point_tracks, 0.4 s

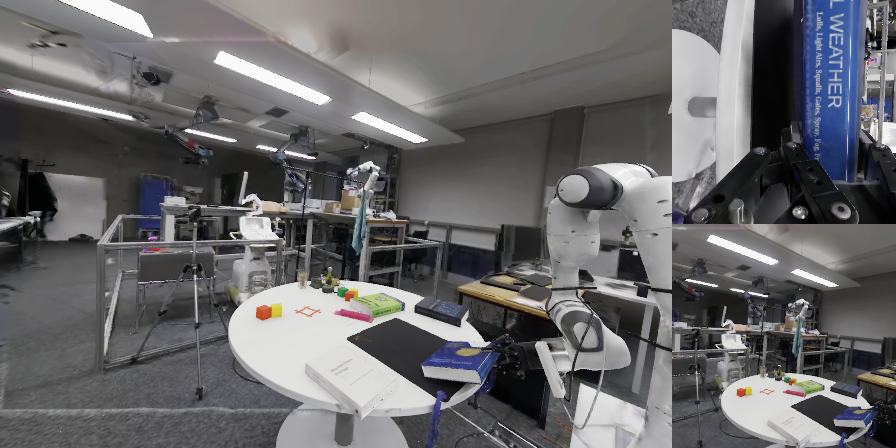R 503 450 840, -83 31 46, -22 -95 23, 39. Camera 548, 8 -99 -7
0: (527.9, 355.4, 0.785)
1: (488.9, 367.3, 0.833)
2: (482.5, 348.5, 0.846)

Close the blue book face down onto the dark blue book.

0: (526.6, 354.3, 0.787)
1: (485.5, 359.7, 0.840)
2: (483.4, 353.2, 0.844)
